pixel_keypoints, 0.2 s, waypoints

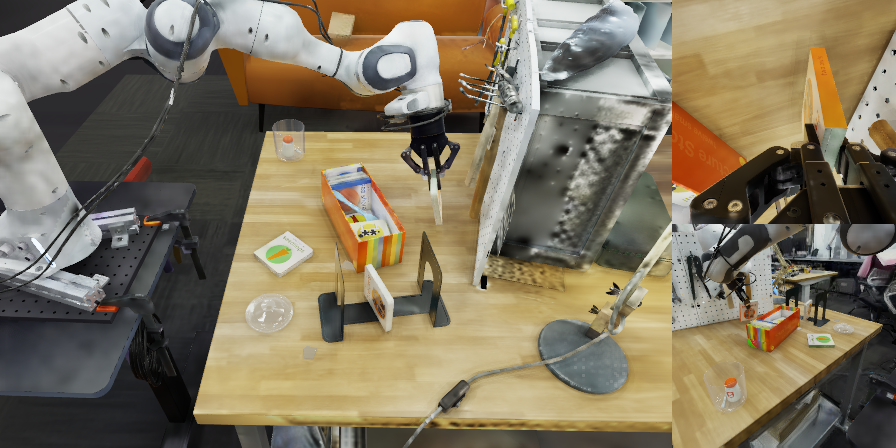R 226 -92 1022, 19 94 28, 95 -11 -29, 14. Camera 724, 0 -74 -67

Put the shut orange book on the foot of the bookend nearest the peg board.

R589349483590430480600429484
